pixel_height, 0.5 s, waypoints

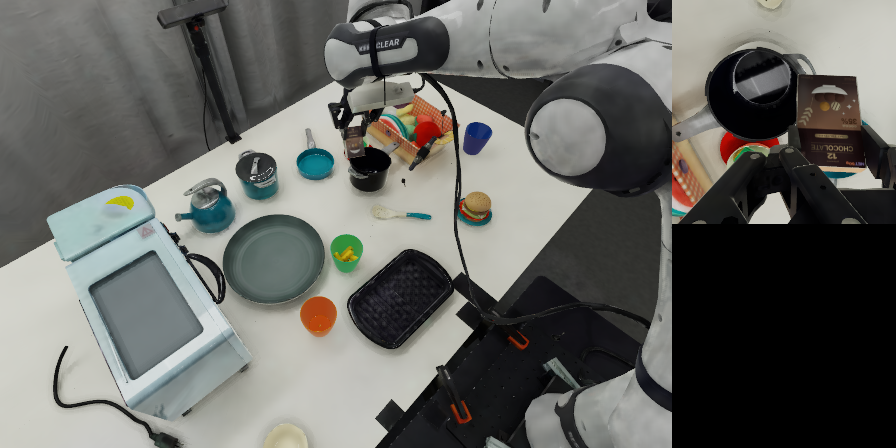R 43 599 689, -8 100 0, -94 -7 -33, 48. Camera 798, 0 82 57, 100 0 0

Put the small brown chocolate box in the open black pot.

R360126192505496493461
